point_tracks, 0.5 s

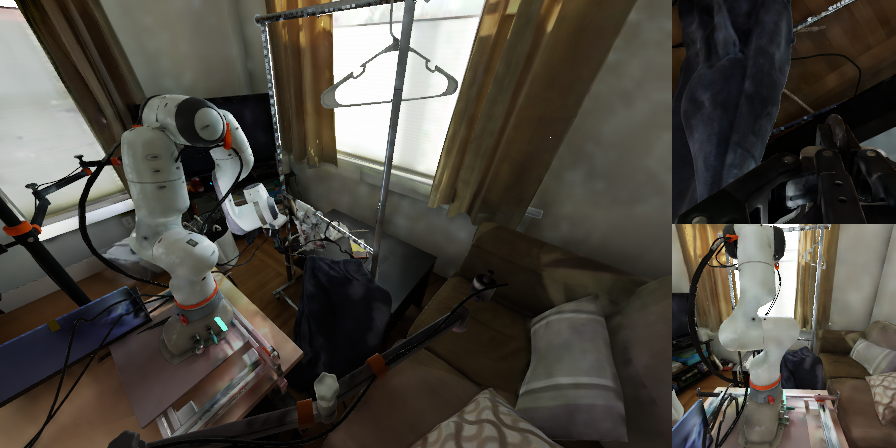R -251 125 1130, 20 79 58, -22 -54 81, 8. Camera 1068, 0 -82 -57
0: (273.3, 230.9, 1.060)
1: (282.5, 252.5, 1.119)
2: (282.2, 248.8, 1.141)

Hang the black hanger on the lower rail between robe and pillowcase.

0: (276.7, 239.5, 1.111)
1: (289.7, 257.3, 1.174)
2: (289.5, 254.6, 1.190)
